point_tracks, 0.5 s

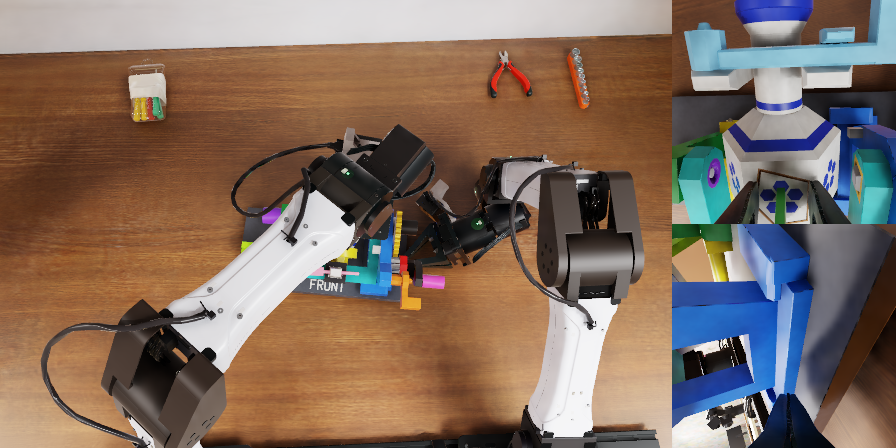R 118 60 917, -88 41 22, 37 32 87, 0. L 13 -19 799, -8 -1 100, 99 15 8, 25. Camera 906, 1 -36 -93
0: (477.2, 230.4, 0.890)
1: (406.6, 258.9, 0.908)
2: (409.7, 262.1, 0.925)
10: (354.5, 209.4, 0.680)
11: (361.1, 213.1, 0.801)
12: (329.7, 208.4, 0.798)

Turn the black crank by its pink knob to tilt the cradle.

10: (356.7, 208.5, 0.652)
11: (363.6, 211.1, 0.774)
12: (330.4, 206.2, 0.770)
